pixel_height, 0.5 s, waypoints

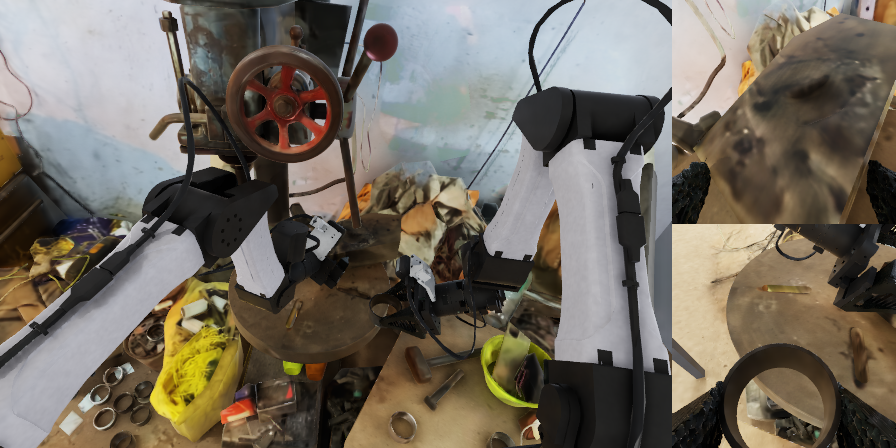R 128 547 426, -85 51 17, 20 0 98, 61. L 15 568 607, 47 34 81, 79 24 -56, 94. Camera 623, 3 63 77, 100 -6 0

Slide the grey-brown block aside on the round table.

R388308077500500500483 L330259035492504501500
